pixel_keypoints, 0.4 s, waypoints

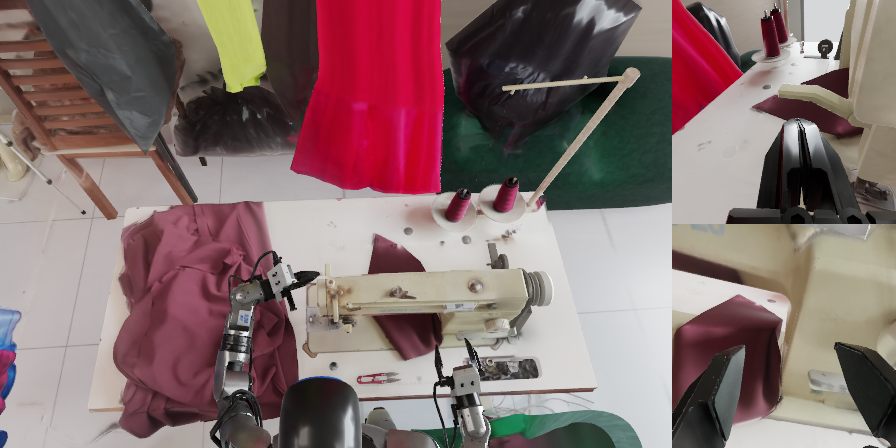R 258 271 991, -15 -83 53, 97 -23 -8, 60. L -49 119 1044, 92 -26 30, 35 87 -33, 0. Camera 1122, -1 -44 -90

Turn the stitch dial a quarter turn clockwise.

R668772506637691519674680476 L430599500
